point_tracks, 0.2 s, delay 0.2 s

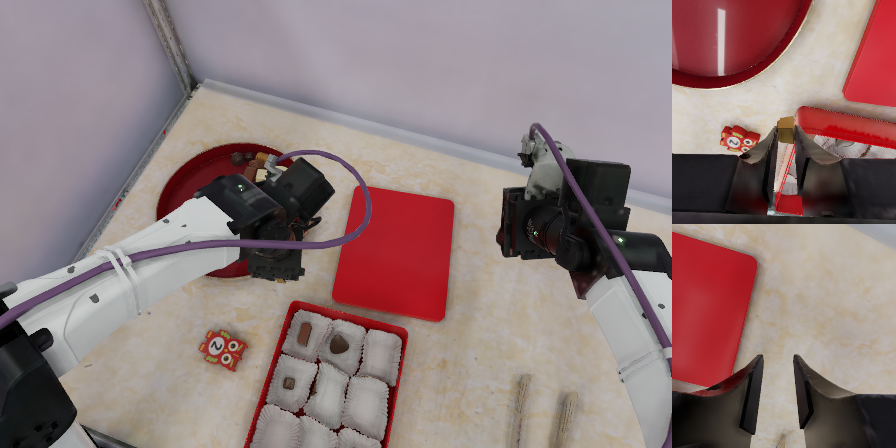R 279 16 682, -5 -22 97, 100 -7 3, 32. L -89 76 687, -1 18 98, 100 8 -1, 17. Camera 750, 0 -46 -89
0: (553.1, 256.5, 0.566)
1: (496.1, 235.4, 0.682)
2: (528.3, 233.0, 0.683)
10: (269.9, 265.2, 0.569)
11: (292.0, 272.8, 0.687)
12: (269.1, 270.9, 0.687)

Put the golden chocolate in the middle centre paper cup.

0: (553.1, 256.4, 0.566)
1: (496.1, 235.3, 0.682)
2: (528.3, 232.9, 0.683)
10: (281.2, 300.9, 0.532)
11: (300.4, 298.9, 0.650)
12: (287.3, 297.6, 0.651)
